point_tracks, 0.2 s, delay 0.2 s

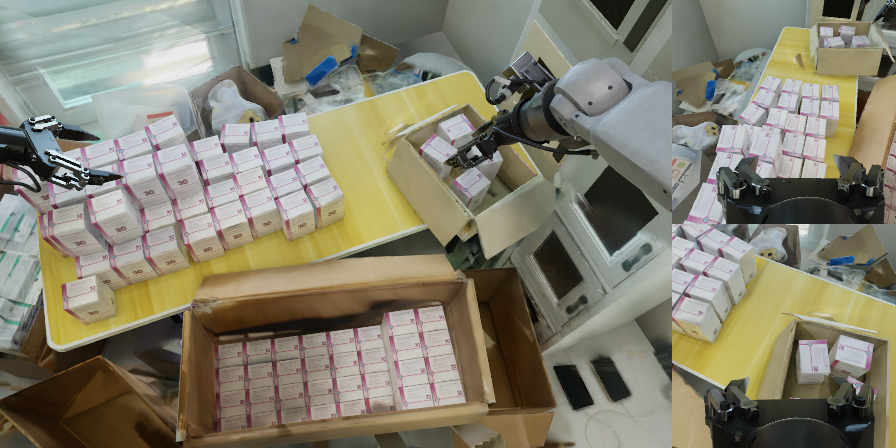R 226 -136 952, -36 10 93, 68 -65 34, 83. L -350 -101 802, 55 0 84, 57 73 -38, 84. Camera 997, 0 -46 -89
0: (504.7, 131.2, 0.841)
1: (443.4, 166.3, 0.934)
2: (477.7, 132.0, 0.970)
10: (24.2, 147.5, 0.701)
11: (120.6, 181.3, 0.782)
12: (92.8, 134.8, 0.821)

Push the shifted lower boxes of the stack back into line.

0: (504.7, 131.2, 0.841)
1: (443.3, 166.5, 0.934)
2: (477.8, 131.8, 0.970)
10: (24.9, 147.2, 0.700)
11: (121.4, 181.1, 0.781)
12: (93.5, 134.2, 0.820)
